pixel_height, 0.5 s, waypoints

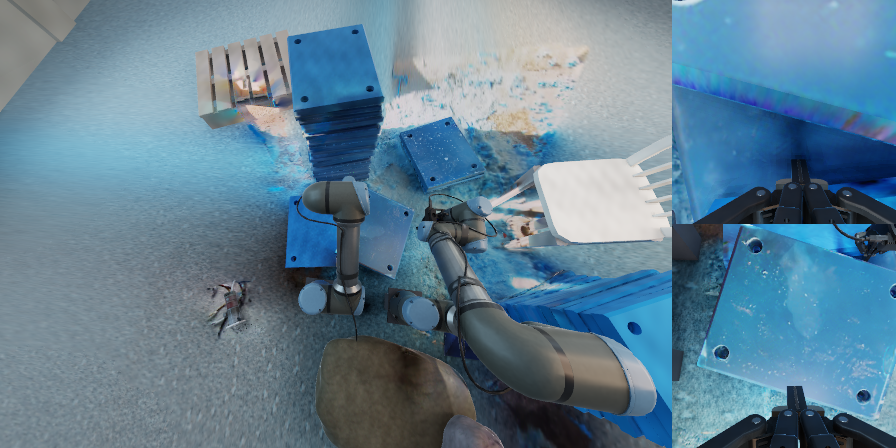R 359 931 262, -37 93 3, 8 0 100, 1. L 10 1236 536, 0 100 1, -13 1 -99, 0. Camera 1317, -6 95 30, 100 6 0

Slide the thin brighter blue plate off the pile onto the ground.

R419228386499500500499 L347205082500500501501
